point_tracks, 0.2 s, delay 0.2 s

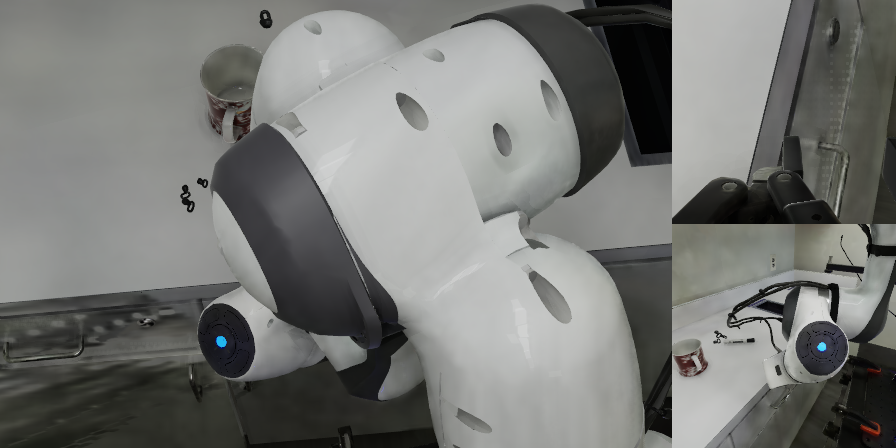R 67 95 1123, 49 -3 87, 31 94 -14, 44. Camera 1058, 0 -47 -88
0: (343.5, 313.2, 1.019)
1: (382.8, 276.9, 1.128)
2: (399.2, 326.6, 1.119)

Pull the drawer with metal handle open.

0: (334.9, 341.4, 1.127)
1: (372.9, 306.8, 1.236)
2: (387.4, 352.1, 1.227)
